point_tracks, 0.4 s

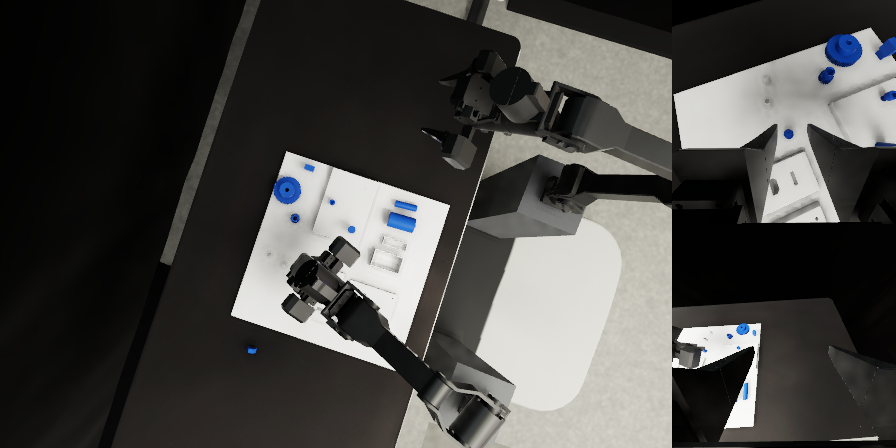R 174 -201 916, -71 -24 66, 36 -93 6, 86. L -58 91 1141, -41 -30 86, 64 -77 3, 34. Camera 1196, 0 -4 -100
0: (501.8, 113.8, 0.837)
1: (426.5, 135.1, 0.913)
2: (448.4, 78.4, 0.919)
10: (331.6, 290.0, 1.038)
11: (316.8, 257.1, 1.142)
12: (300.6, 276.6, 1.140)

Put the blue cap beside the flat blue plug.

0: (501.9, 113.8, 0.837)
1: (426.5, 135.1, 0.913)
2: (448.4, 78.4, 0.919)
10: (331.3, 290.7, 1.038)
11: (316.9, 257.8, 1.142)
12: (300.5, 277.7, 1.140)
